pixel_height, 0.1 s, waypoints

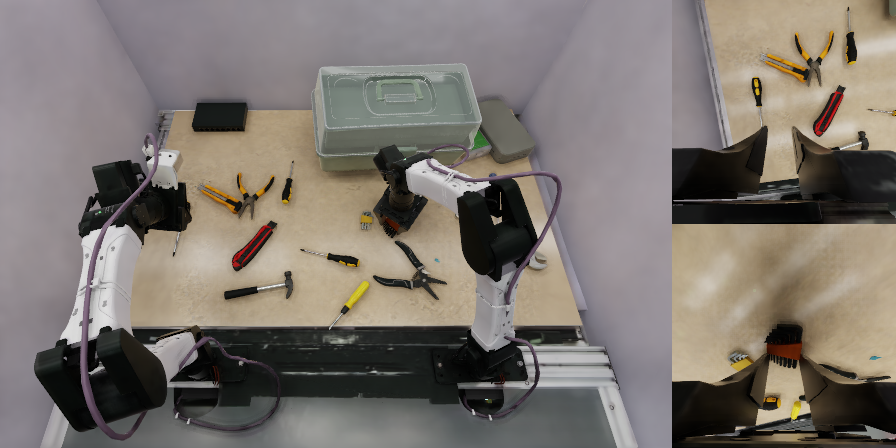R 154 848 459, 11 98 16, 81 0 -59, 45. L -351 705 405, 7 74 66, 99 2 -13, 39. Camera 864, 0 88 48, 100 0 0

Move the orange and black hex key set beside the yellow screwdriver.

R389220072502500500455 L179215160500499500501
